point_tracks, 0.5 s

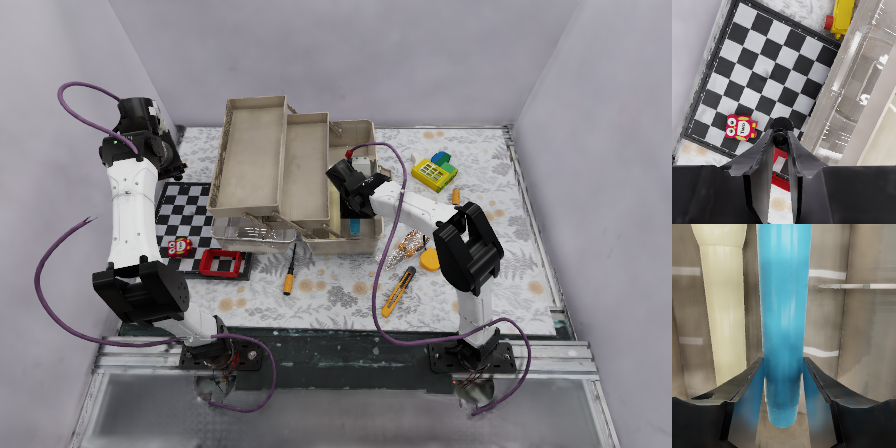R 52 -33 1028, -1 -6 100, 100 -1 1, 31. L -382 -124 874, -23 -12 97, 92 -35 18, 12. Camera 947, -2 -52 -86
0: (357.5, 213.6, 0.908)
1: (345.4, 212.2, 1.028)
2: (364.0, 212.1, 1.028)
10: (162.1, 170.1, 0.758)
11: (180.1, 168.9, 0.877)
12: (166.6, 173.2, 0.871)

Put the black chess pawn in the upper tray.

0: (356.5, 220.9, 0.938)
1: (350.6, 219.9, 1.058)
2: (357.6, 219.8, 1.058)
10: (189.6, 156.1, 0.732)
11: (202.9, 159.5, 0.850)
12: (194.2, 162.2, 0.847)
